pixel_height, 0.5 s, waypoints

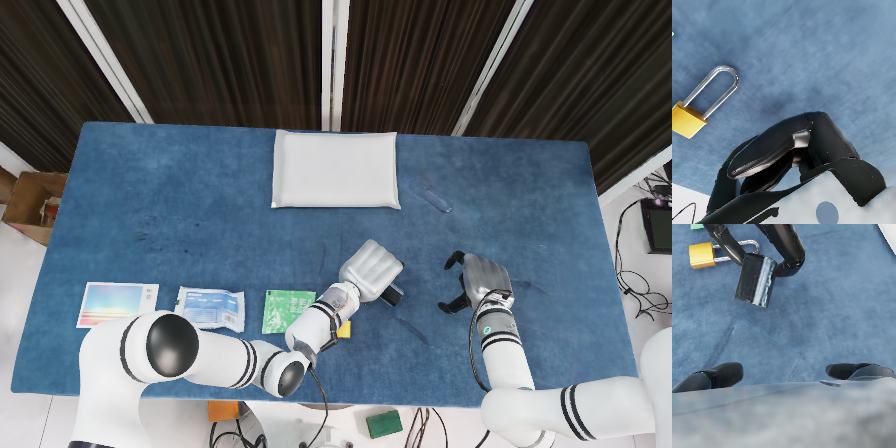R 233 815 214, -60 79 14, 25 2 97, 67, tips -20 84 131, -31 140 144, -33 83 89, -45 83 72, -61 80 64. L 110 835 219, 29 95 -9, 66 -13 74, 36, tips 2 93 122, 17 124 144, 23 84 90, 37 81 75, 53 79 68. Camera 885, 3 92 38, 100 -3 0

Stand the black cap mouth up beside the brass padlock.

R446286070500500500497t500499500 L378279034462461467464t500500500i500500500
